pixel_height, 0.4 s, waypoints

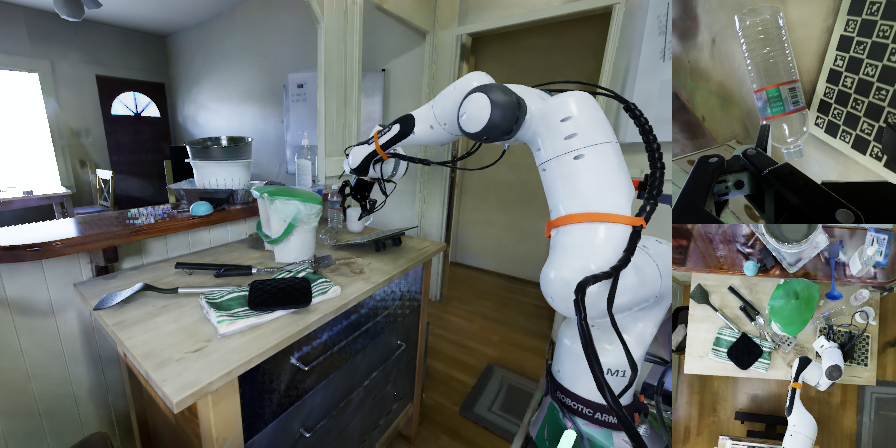R 54 269 1167, -31 87 38, 74 47 -48, 84. Camera 403, 0 26 97, 100 0 0

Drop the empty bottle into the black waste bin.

R341216110507475489501
